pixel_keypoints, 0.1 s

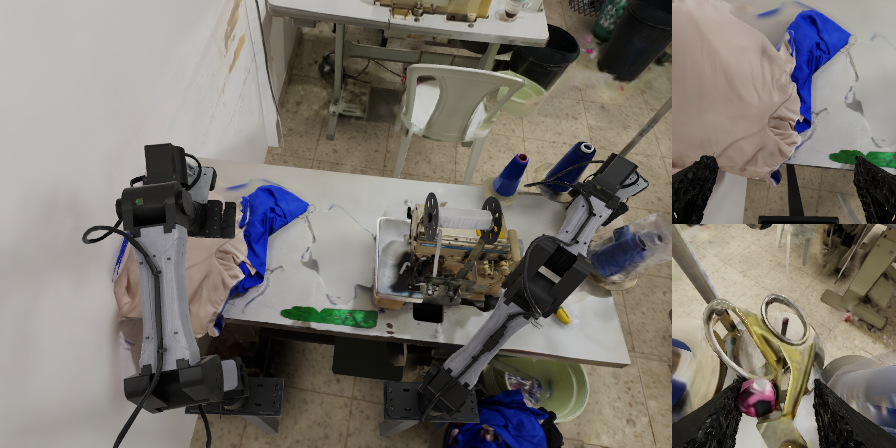R 672 -47 1001, 67 6 74, 45 77 -46, 48. L -254 -3 790, -1 9 100, 100 3 1, 94. Camera 988, 3 -52 -85

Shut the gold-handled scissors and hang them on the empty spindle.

R759467506758459504777486508 L350488500
